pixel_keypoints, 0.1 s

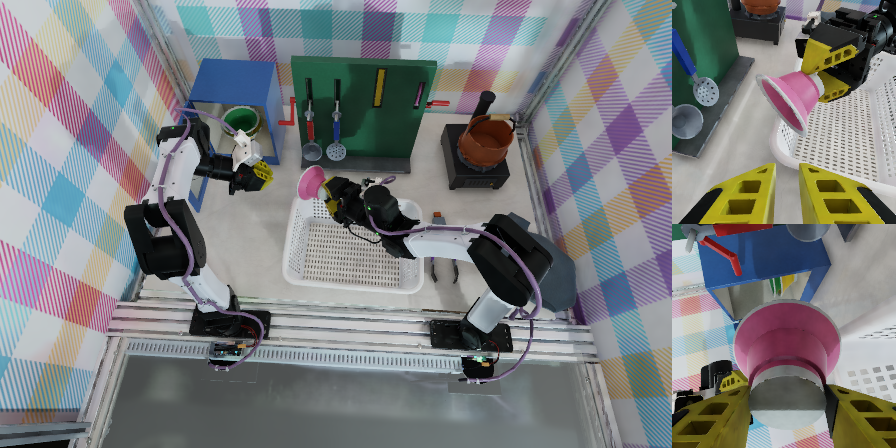R -23 -80 906, -74 -46 49, 8 67 74, 46. L -164 -115 871, 86 12 49, 17 85 -50, 14. Camera 944, 0 -46 -89

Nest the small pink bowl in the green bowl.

R524483501486436480485444446 L383417474436439456435420466
